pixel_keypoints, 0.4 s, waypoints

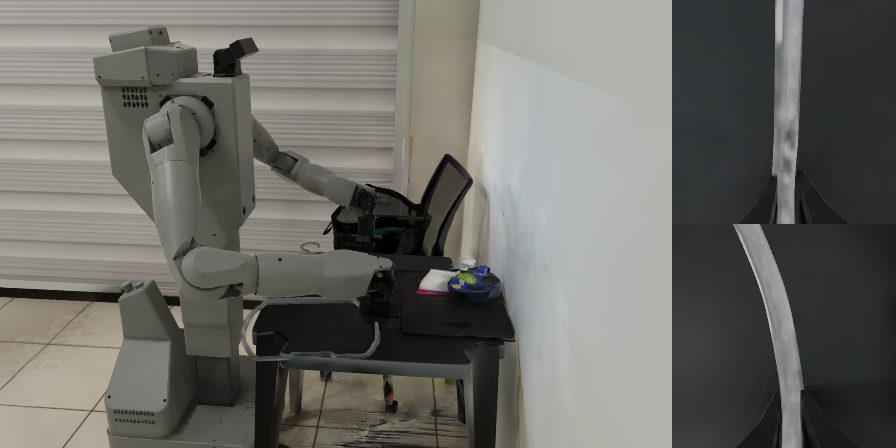R 111 281 1610, -2 74 67, 100 4 -2, 12. L 101 130 2026, -3 99 10, -99 -4 16, 12. Camera 830, 0 -94 -34

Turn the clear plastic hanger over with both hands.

R529536477538581479544578478 L519443481525494483531493483
